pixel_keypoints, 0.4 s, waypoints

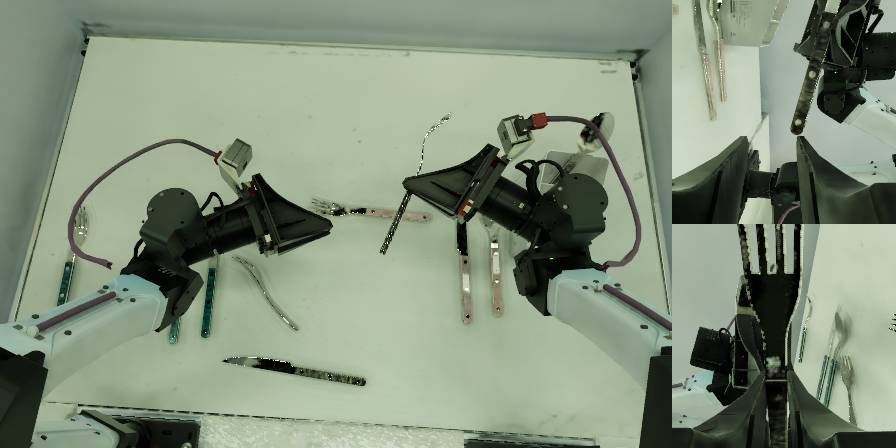R 111 -59 596, -83 -53 21, 17 12 98, 12. L -24 1 609, 91 -33 24, 15 -27 -95, 30. Camera 749, -1 -28 -96

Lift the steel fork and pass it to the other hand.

R694524466620441528623445504 L402594474477531559461549546
